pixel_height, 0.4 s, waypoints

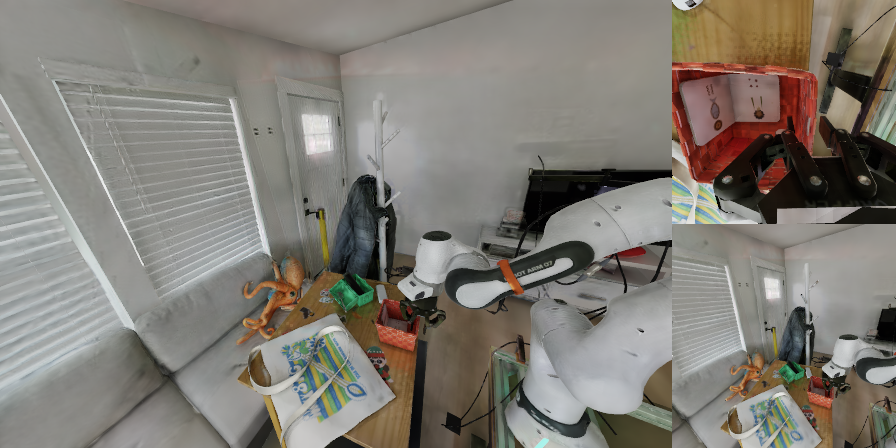R 220 602 534, -8 100 4, 92 9 -38, 36. Camera 654, -3 36 93, 100 9 0

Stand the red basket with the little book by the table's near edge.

R417327056500500501499
